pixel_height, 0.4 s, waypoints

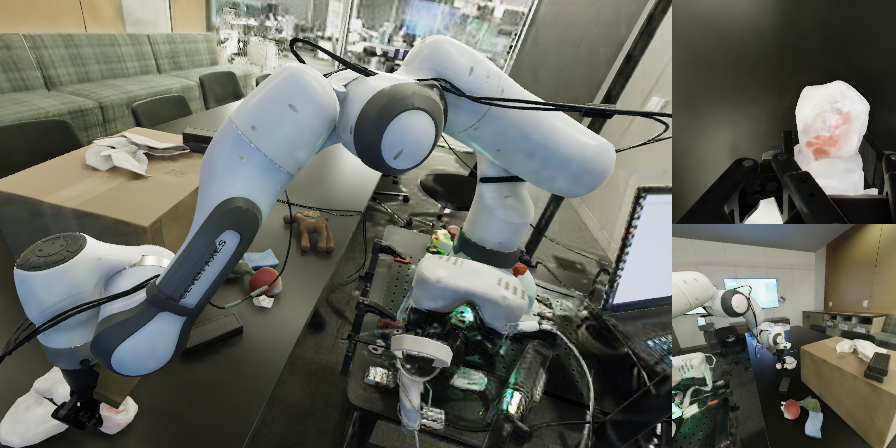R -297 633 319, 0 100 0, -22 0 -98, 49. Camera 664, 9 53 84, 99 -16 0

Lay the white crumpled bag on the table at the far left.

R110406032500499499461
